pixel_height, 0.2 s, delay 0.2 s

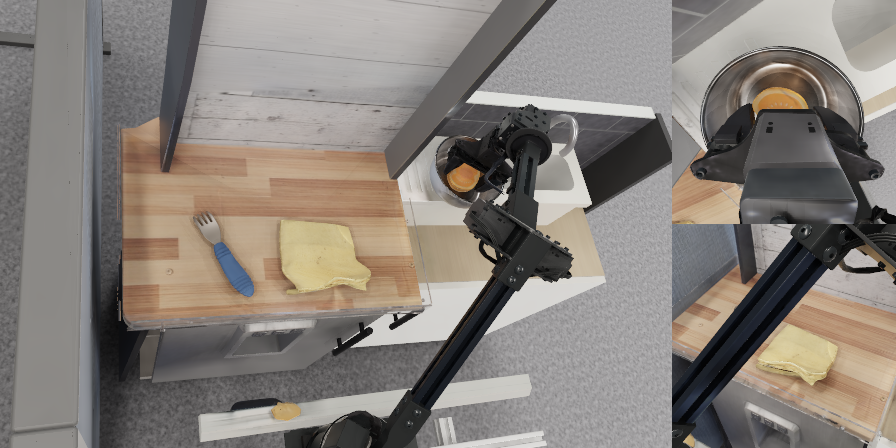R 449 687 454, -1 100 1, 93 1 -37, 50. Camera 720, 29 86 42, 95 -32 0

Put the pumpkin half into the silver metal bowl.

R470171046499500501501
